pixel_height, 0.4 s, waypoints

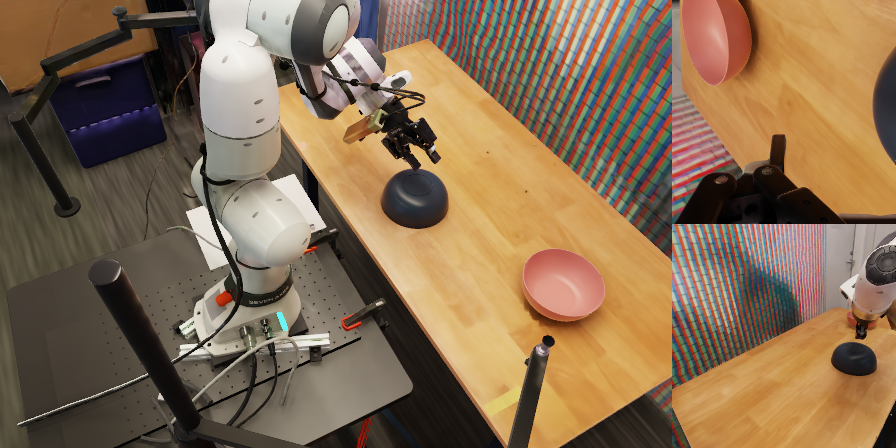R 210 921 901, 63 64 -44, -48 77 43, 64. Camera 1079, 0 79 62, 100 0 0

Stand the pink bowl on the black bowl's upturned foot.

R453176164515515516494
